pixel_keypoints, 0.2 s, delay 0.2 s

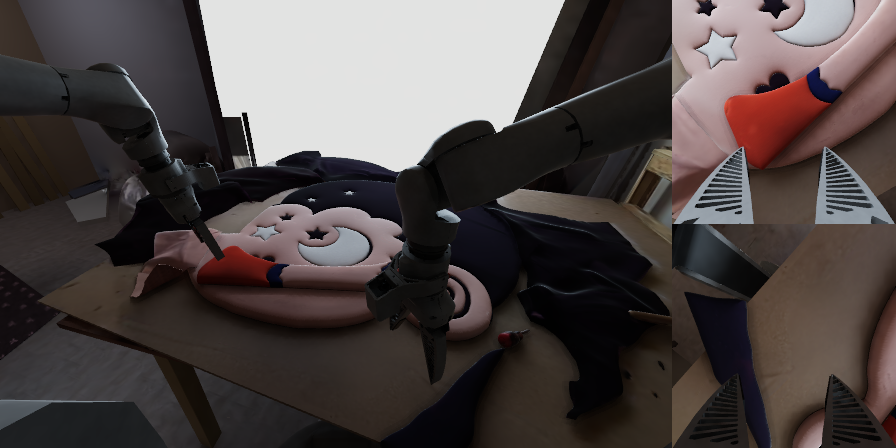R 149 241 521, 7 86 51, -41 -44 80, 111. L -329 58 712, 16 76 63, 69 37 -63, 97. Base. Camera 570, 0 -86 -50

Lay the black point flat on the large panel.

R610695321644816336576707366 L353478500386549496366519503 B500500500
